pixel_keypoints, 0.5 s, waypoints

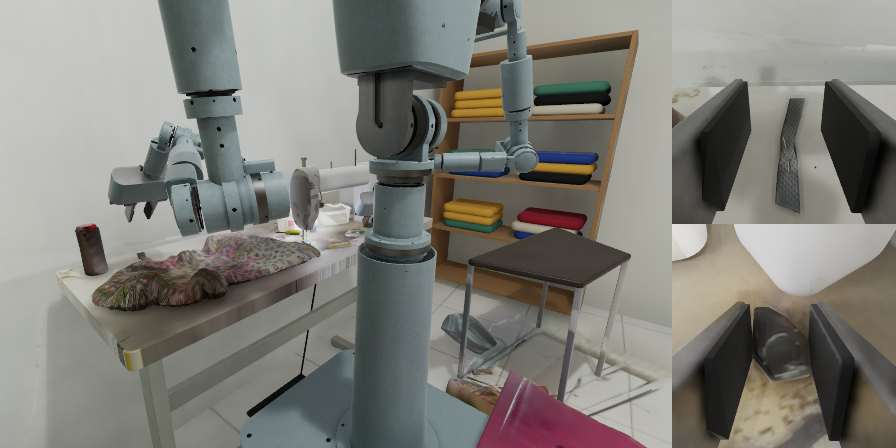R 124 -8 1248, -19 46 87, 97 -7 24, 29. L -522 -27 884, -57 51 65, 66 -19 73, 38. Camera 343, 0 -96 -26

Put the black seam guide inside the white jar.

R542472500531497503535496497 L314439493318477497292484491
